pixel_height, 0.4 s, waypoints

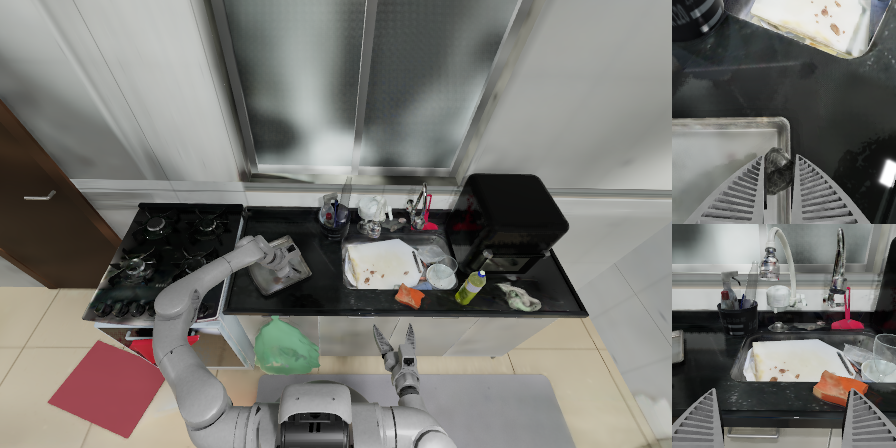R 236 1079 411, -2 36 93, 100 0 2, 119. L -137 1190 691, 35 91 24, 49 4 -87, 26. Camera 1268, 2 77 63, 100 -3 0

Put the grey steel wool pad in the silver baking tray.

L292271069497480497490
